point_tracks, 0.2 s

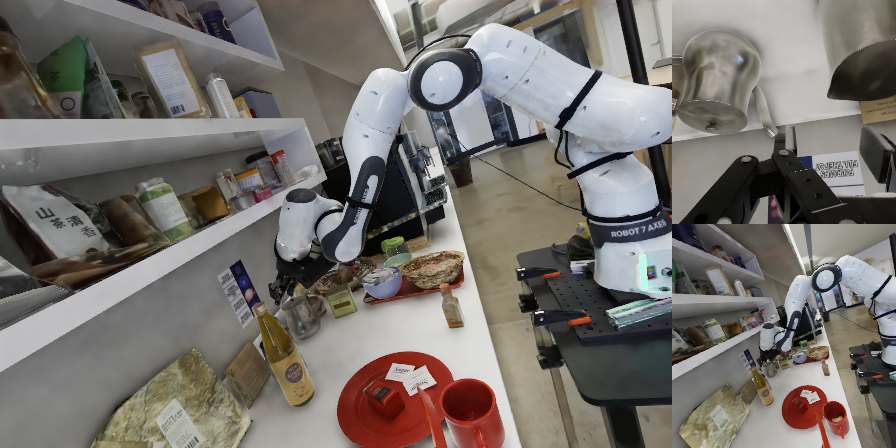R -148 212 933, -20 82 53, -53 37 -77, 50. Camera 531, -37 -91 -19
0: (289.7, 266.3, 0.869)
1: (292.2, 291.1, 0.960)
2: (276.5, 304.3, 0.906)

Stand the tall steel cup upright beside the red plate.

0: (285.4, 274.4, 0.874)
1: (287.1, 298.7, 0.964)
2: (272.1, 312.4, 0.909)
